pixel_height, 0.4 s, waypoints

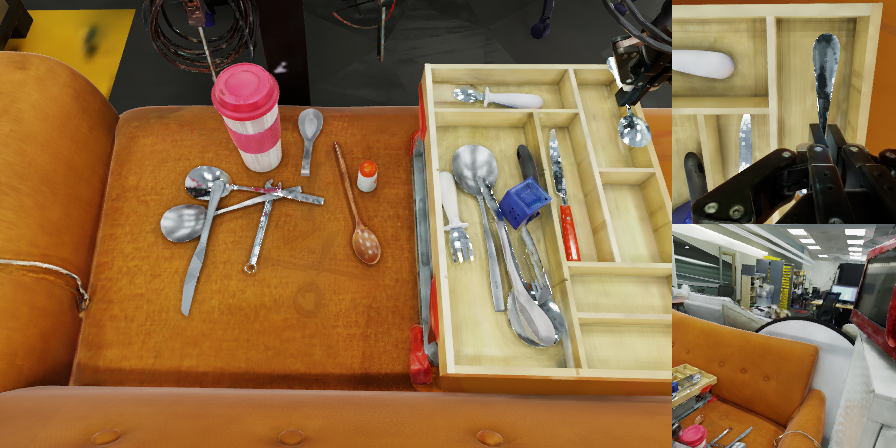R 383 426 409, 1 100 5, 100 -1 -4, 7. Camera 634, 0 89 46, 100 0 0

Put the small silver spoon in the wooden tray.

R612109174500499500493
